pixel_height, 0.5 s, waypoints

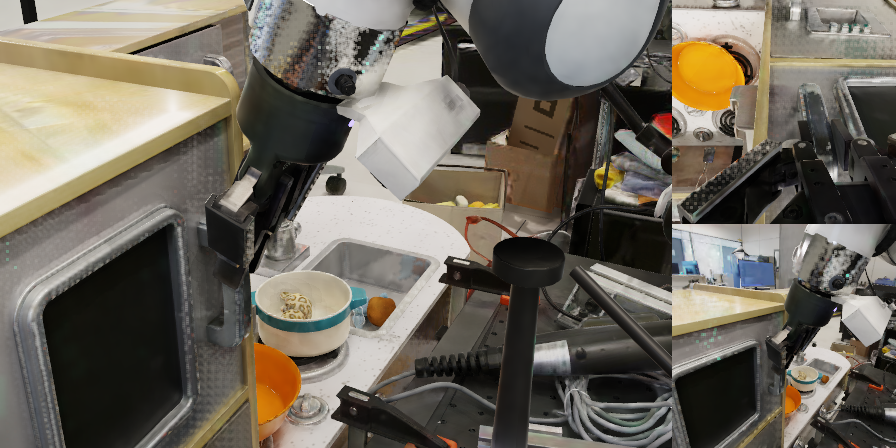R -71 297 541, -34 93 15, -39 1 -92, 22. Camera 626, 0 44 90, 100 0 0

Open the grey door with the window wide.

R315306330500513500478
